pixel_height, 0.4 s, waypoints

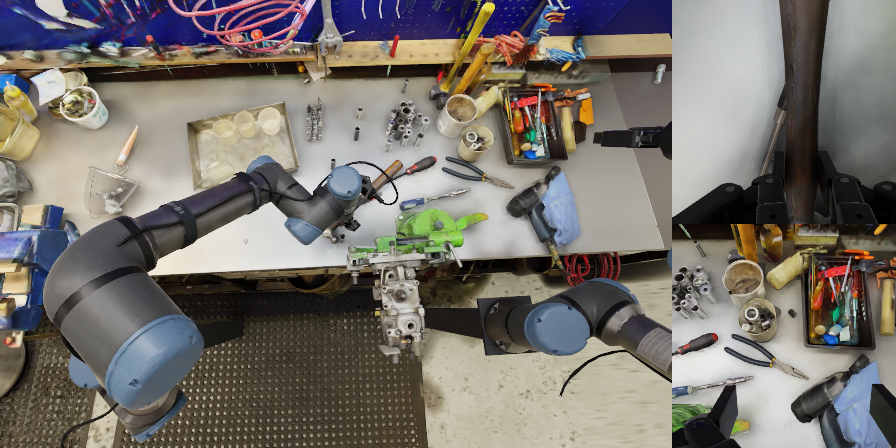R 567 561 329, -5 86 50, 100 1 8, 88. L 36 960 266, 0 100 0, 70 0 -71, 24. Camera 985, 2 97 25, 100 -2 0

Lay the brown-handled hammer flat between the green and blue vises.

L339219039500500500476
